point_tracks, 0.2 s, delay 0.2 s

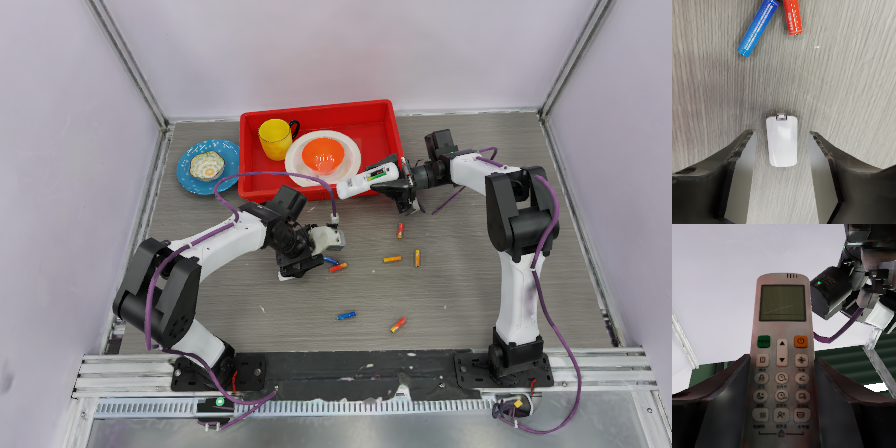R 85 -102 949, -98 21 3, 17 85 -51, 47. L -85 97 993, 42 40 81, 17 85 -50, 43. Camera 947, -4 -50 -86
0: (425.2, 167.9, 0.946)
1: (370.3, 168.0, 0.966)
2: (376.6, 191.2, 0.932)
10: (272.5, 247.0, 0.896)
11: (301.8, 276.9, 0.978)
12: (298.5, 253.3, 1.009)

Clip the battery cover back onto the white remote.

0: (425.2, 167.9, 0.946)
1: (370.7, 169.8, 0.963)
2: (376.1, 189.3, 0.935)
10: (287.8, 241.3, 0.884)
11: (297.4, 277.1, 0.972)
12: (293.4, 253.0, 1.003)
